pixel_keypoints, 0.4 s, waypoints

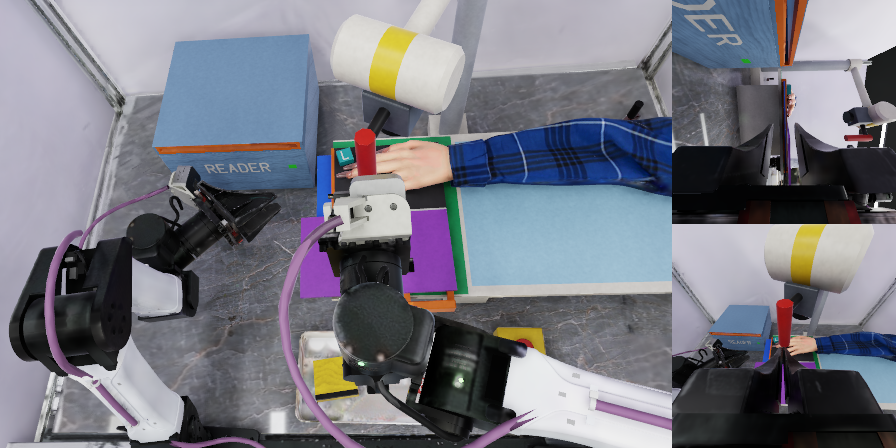R 32 -29 531, -4 -90 44, 99 -7 -7, 0. L -111 -35 808, 74 -64 23, -9 -43 -90, 31. Camera 835, -10 -44 -89

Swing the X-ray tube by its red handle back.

R539622493521461494541458494 L375539500429456497436480503
